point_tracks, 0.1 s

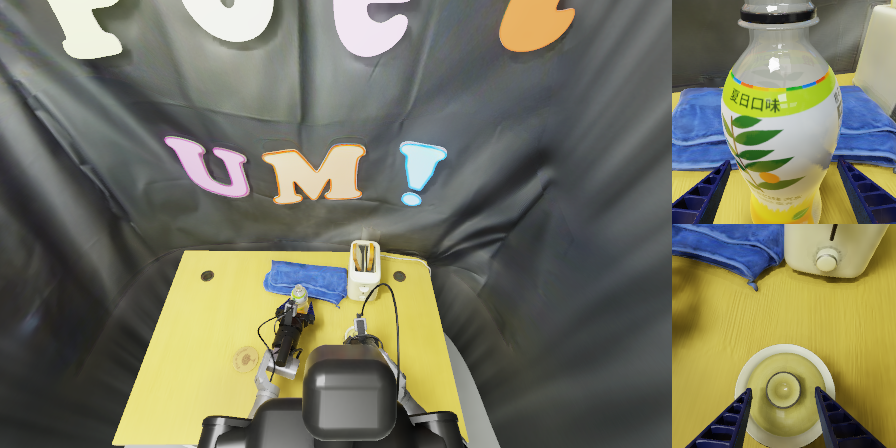R 80 425 1214, -13 -7 99, 99 -9 12, 51. L -145 315 1297, 17 -58 80, 98 15 -9, 87. Camera 1284, 3 -65 -76
0: (364.0, 350.4, 1.095)
1: (348.0, 337.1, 1.210)
2: (366.3, 334.7, 1.218)
10: (291.9, 326.3, 1.201)
11: (313.0, 304.0, 1.292)
12: (287.3, 299.3, 1.302)

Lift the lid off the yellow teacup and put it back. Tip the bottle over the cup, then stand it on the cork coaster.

0: (363.2, 348.9, 1.105)
1: (351.8, 335.2, 1.221)
2: (361.7, 334.0, 1.226)
10: (292.2, 324.6, 1.207)
11: (308.3, 301.6, 1.300)
12: (292.4, 298.8, 1.306)
